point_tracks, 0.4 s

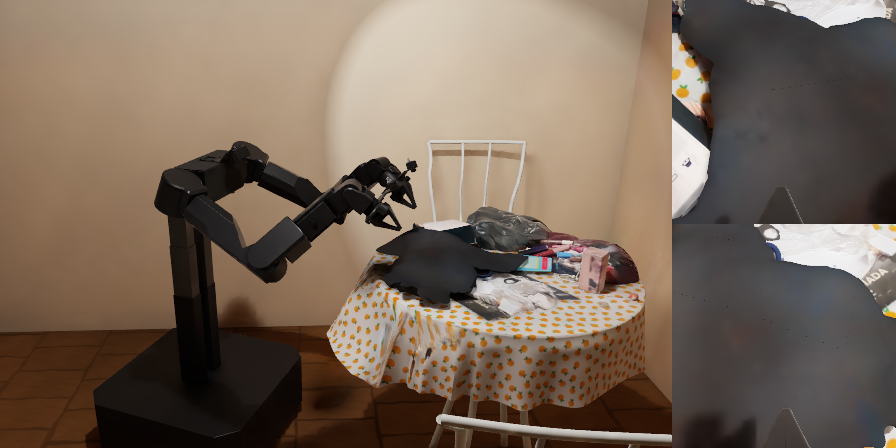R 176 9 1791, 79 60 12, -11 33 -94, 0. L 243 -59 1965, 62 74 -26, -59 22 -78, 0. Base. Camera 792, 0 -94 -34
0: (364.7, 201.8, 1.776)
1: (397.4, 226.0, 1.800)
2: (397.3, 228.4, 1.781)
10: (388.8, 177.8, 1.996)
11: (411.5, 206.0, 1.957)
12: (414.6, 204.8, 1.973)
base: (0.000, 0.000, 0.000)

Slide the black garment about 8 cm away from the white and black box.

0: (381.1, 210.7, 1.786)
1: (412.1, 236.1, 1.811)
2: (412.1, 238.5, 1.793)
10: (400.1, 188.0, 1.970)
11: (422.5, 217.8, 1.936)
12: (425.4, 216.5, 1.952)
